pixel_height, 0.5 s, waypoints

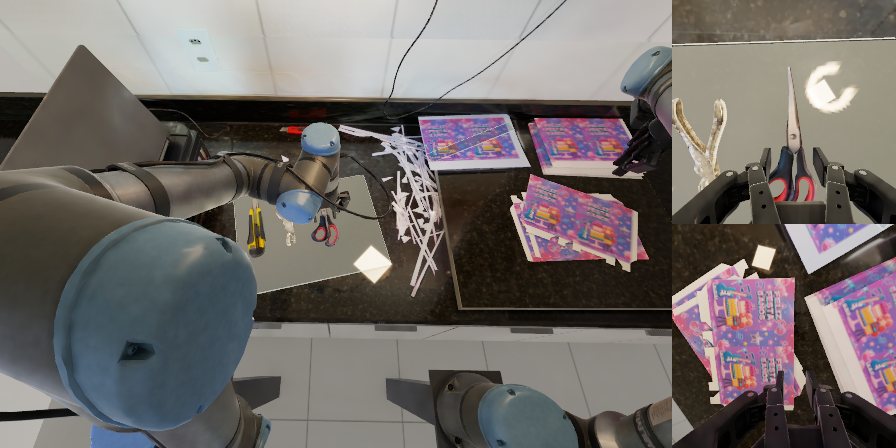R 710 597 453, 0 100 -1, 44 1 90, 28. L -31 750 393, 0 100 0, 98 0 21, 52. Camera 771, 0 90 44, 100 0 0

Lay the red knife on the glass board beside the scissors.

L320189065513464489458
